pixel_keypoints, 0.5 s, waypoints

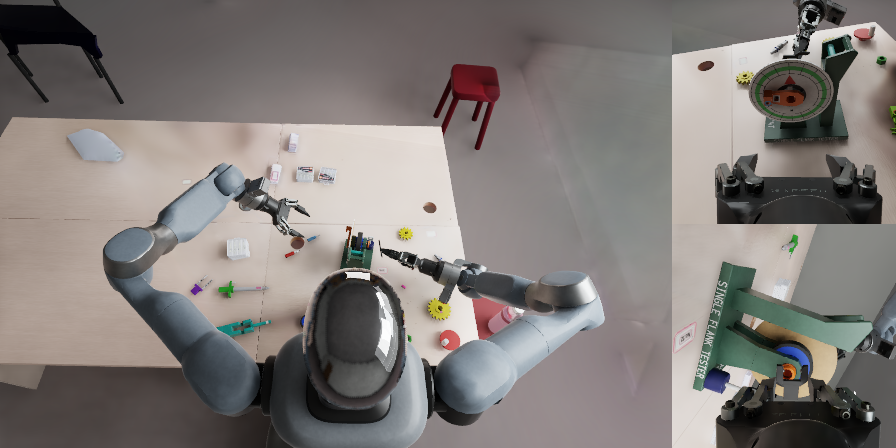R 157 89 1266, -91 -33 24, -17 -24 -96, 35. L -99 6 1257, 70 43 57, -19 88 -44, 76. Camera 1247, 1 -52 -85

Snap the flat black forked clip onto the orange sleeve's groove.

R570553513539527504539523531 L441478500466521502473486498
